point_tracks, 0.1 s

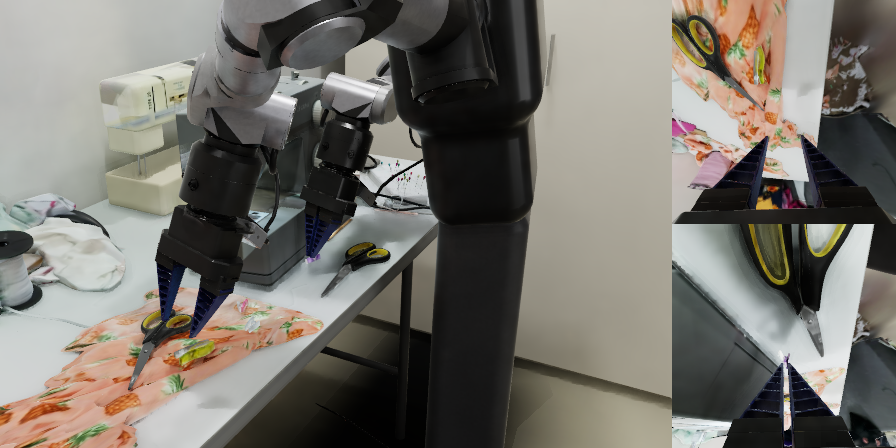R -42 50 1260, -26 96 14, 67 28 -69, 9. L -197 125 896, -27 94 23, 80 35 -49, 49. Camera 586, 0 -92 -39
0: (329.7, 187.3, 1.243)
1: (307.4, 249.5, 1.270)
2: (317.8, 254.4, 1.250)
10: (202.2, 234.0, 0.869)
11: (200.3, 333.5, 0.879)
12: (162.7, 310.7, 0.913)

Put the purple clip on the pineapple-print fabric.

0: (320.2, 203.3, 1.171)
1: (293.2, 269.4, 1.184)
2: (300.9, 273.1, 1.171)
10: (202.1, 234.0, 0.868)
11: (200.5, 333.7, 0.879)
12: (162.3, 310.6, 0.914)
